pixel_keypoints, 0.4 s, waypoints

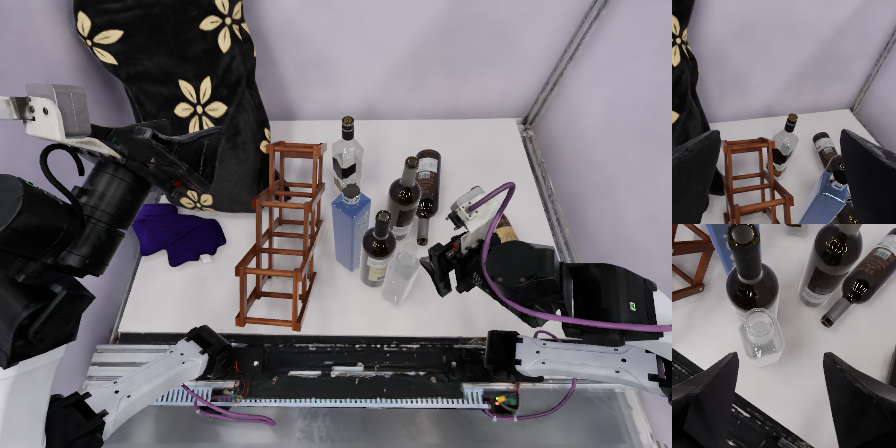R 176 44 593, -45 -44 78, 84 -51 20, 64. L -186 -118 436, 34 -89 29, 90 21 -39, 84. Camera 853, -3 -49 -87

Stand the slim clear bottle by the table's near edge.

R641631552572586551609553553 L303486500
